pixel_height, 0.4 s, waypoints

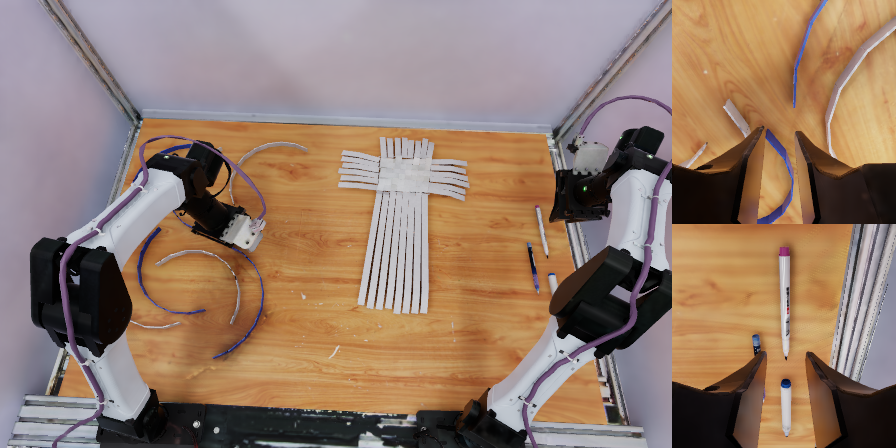R 492 764 365, 1 95 33, 100 0 -3, 31. L -244 797 335, 30 95 -11, -45 4 -89, 24. Camera 855, 0 91 41, 100 0 0

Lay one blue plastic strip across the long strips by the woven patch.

R561216091500500500501 L226239060494501500499
